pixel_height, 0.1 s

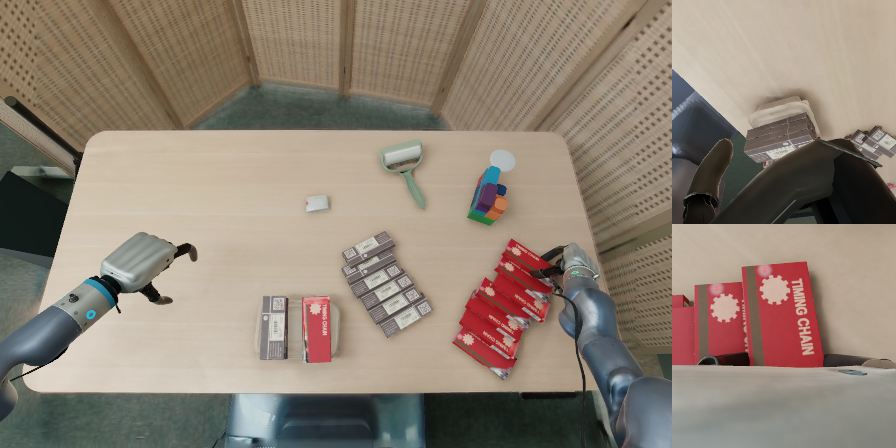R 493 876 223, -54 81 24, 69 27 67, 52, tips -19 92 121, -37 134 138, -41 83 88, -49 72 69, -62 80 53. L -300 686 153, 43 88 -19, 41 0 91, 76, tips 17 77 131, 31 139 140, 31 77 82, 45 70 68, 61 81 61. Camera 897, 0 93 36, 100 0 0

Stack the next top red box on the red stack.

R538267021500499500476t500500500 L180278212500500500506t500500500i500500500
